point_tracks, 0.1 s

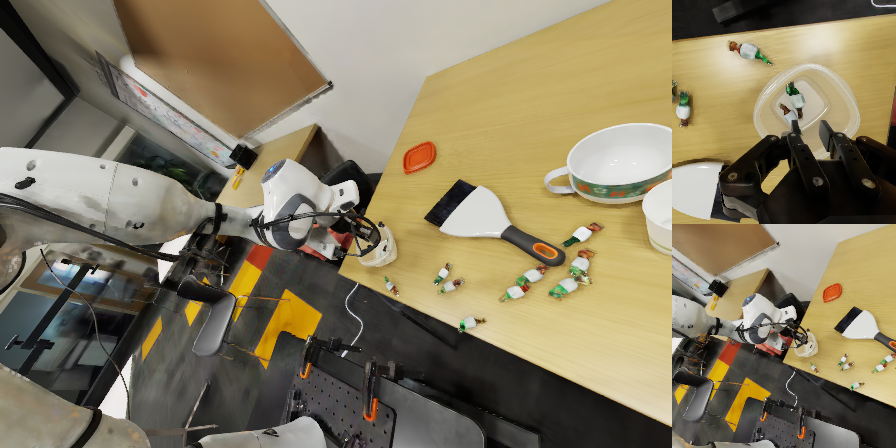R 102 45 665, 66 45 60, -56 -23 79, 30. Camera 563, -67 -45 -59
0: (344.8, 220.8, 0.593)
1: (377.6, 242.4, 0.645)
2: (365.8, 237.4, 0.685)

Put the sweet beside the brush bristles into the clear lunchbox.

0: (320.4, 207.9, 0.542)
1: (361.6, 234.1, 0.583)
2: (343.7, 226.9, 0.644)
